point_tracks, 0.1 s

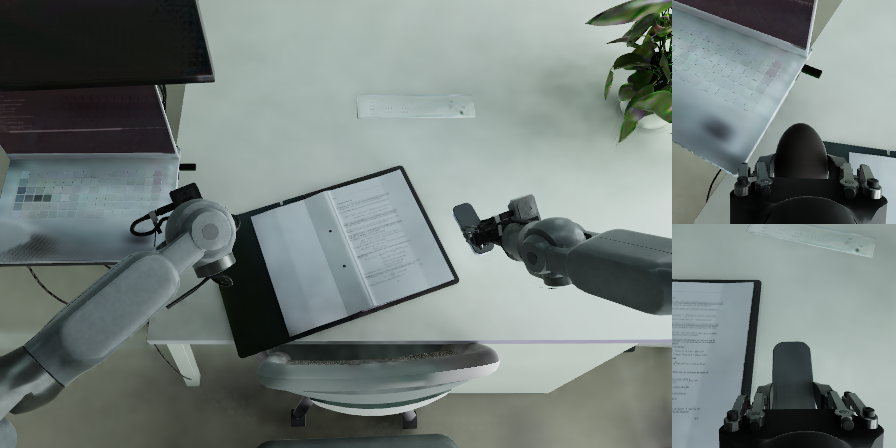R 292 5 1161, -20 -10 97, 93 -33 16, 45. L -255 0 1029, -27 -7 96, 88 -42 21, 59. Camera 1095, 0 -47 -88
0: (500.4, 233.0, 1.044)
1: (458.9, 231.5, 1.155)
2: (485.9, 221.5, 1.166)
10: (203.4, 228.8, 0.913)
11: (220.7, 215.3, 1.037)
12: (181.9, 232.6, 1.020)

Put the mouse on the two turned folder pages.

0: (467.5, 233.0, 1.045)
1: (430.8, 231.0, 1.157)
2: (453.2, 222.6, 1.166)
10: (236.0, 239.3, 0.939)
11: (249.4, 226.3, 1.062)
12: (216.8, 238.5, 1.050)
